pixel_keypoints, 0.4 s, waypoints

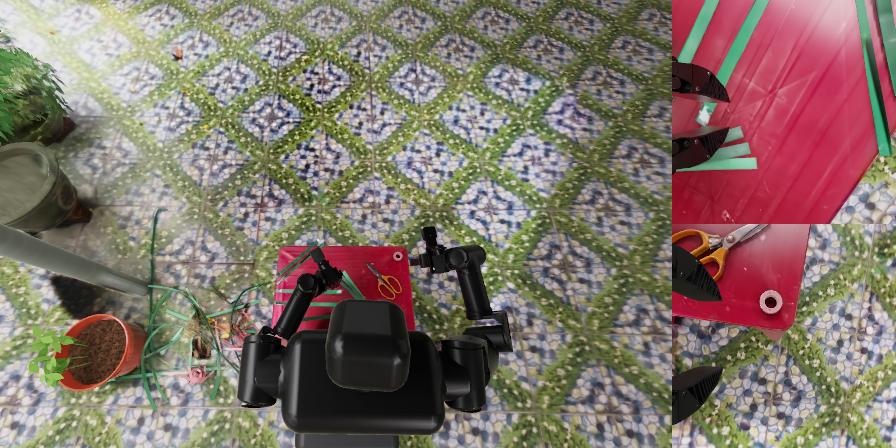R 363 158 1313, -4 15 99, 99 -14 6, 67. L -11 261 1363, 9 34 94, 86 -50 10, 26. Camera 1399, 0 -41 -91

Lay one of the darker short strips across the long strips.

R594553500573557500595553500 L501579513507579514498592510
